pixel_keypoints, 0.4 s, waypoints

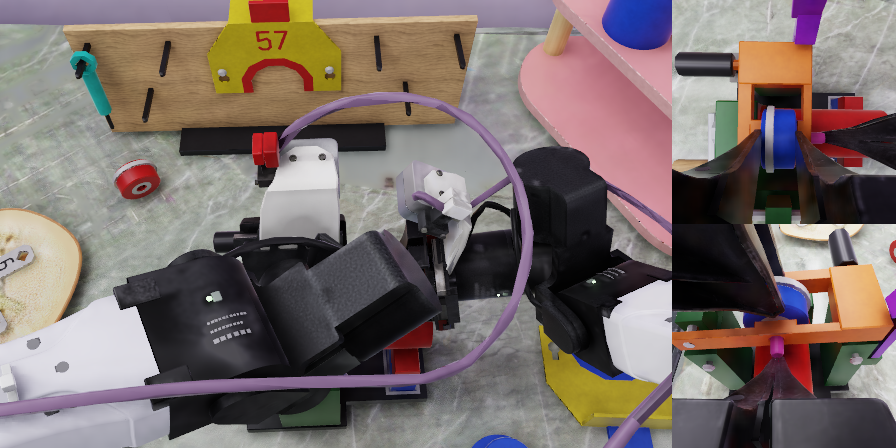R 22 69 601, -98 11 15, -1 -82 57, 0. L -29 54 571, 0 -35 94, 100 -4 -1, 28. Camera 706, -1 -51 -86

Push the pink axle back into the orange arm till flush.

R638583489507620485507591484 L461701499488590500448593499
